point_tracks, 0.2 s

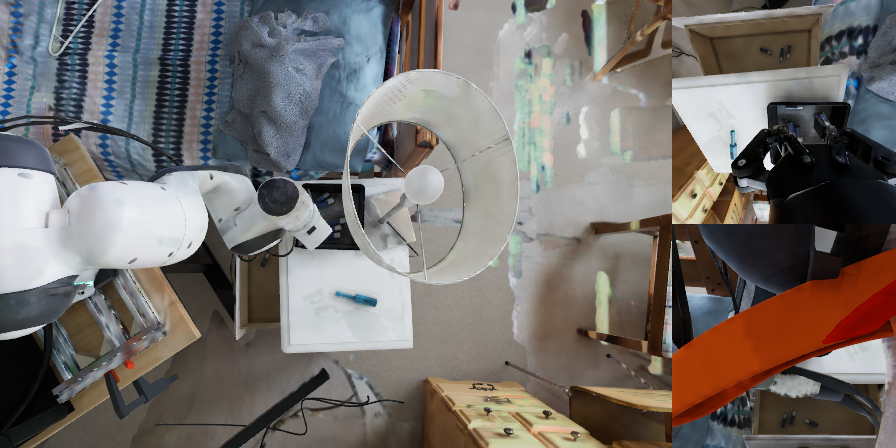R -72 -4 1067, 8 13 99, 4 -99 13, 53. Camera 1230, 0 -11 -99
0: (299.5, 215.3, 0.948)
1: (306.7, 236.9, 1.062)
2: (308.1, 208.1, 1.071)

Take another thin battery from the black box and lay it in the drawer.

0: (300.2, 214.9, 0.949)
1: (307.2, 236.5, 1.063)
2: (308.7, 207.9, 1.072)
